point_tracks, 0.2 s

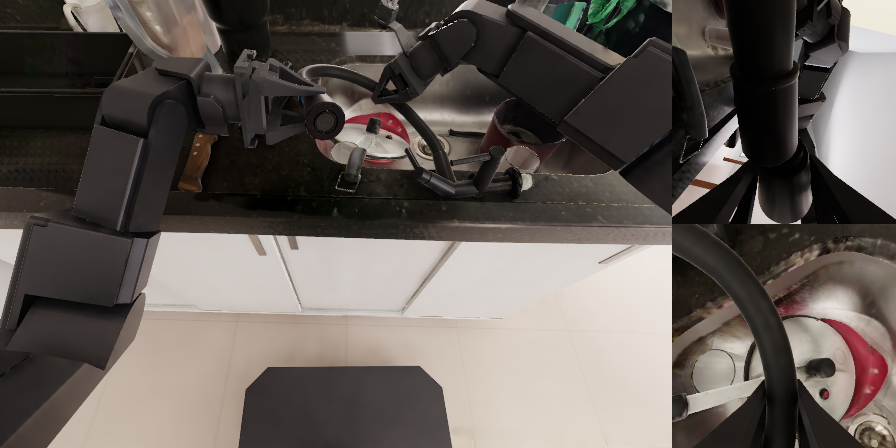R 81 -236 546, -59 20 78, 50 -67 55, 20. L -27 -153 389, 100 6 7, 9 -68 -73, 39. Base. Camera 546, 0 -50 -86
0: (436.3, 52.4, 0.452)
1: (375.7, 99.9, 0.535)
2: (384.9, 90.6, 0.557)
10: (220.7, 98.2, 0.380)
11: (316.1, 83.2, 0.368)
12: (314.1, 127.4, 0.411)
base: (0.000, 0.000, 0.000)

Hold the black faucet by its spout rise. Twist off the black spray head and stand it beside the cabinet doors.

0: (436.6, 51.4, 0.453)
1: (378.0, 95.9, 0.541)
2: (382.7, 91.3, 0.552)
10: (220.8, 98.8, 0.379)
11: (315.8, 99.0, 0.379)
12: (315.2, 113.9, 0.394)
